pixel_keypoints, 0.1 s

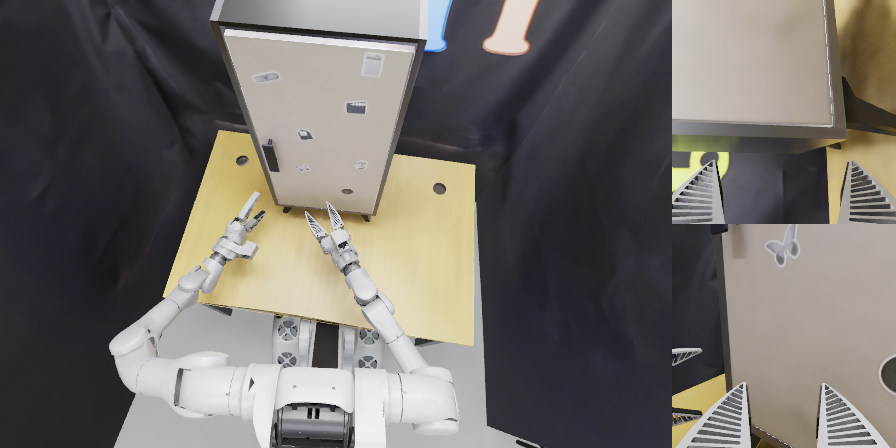R -62 -45 1239, -45 -75 48, 89 -42 17, 69. L -283 -74 1334, 47 -78 42, -1 47 88, 119. Camera 1420, 1 -37 -93

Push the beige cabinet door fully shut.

done
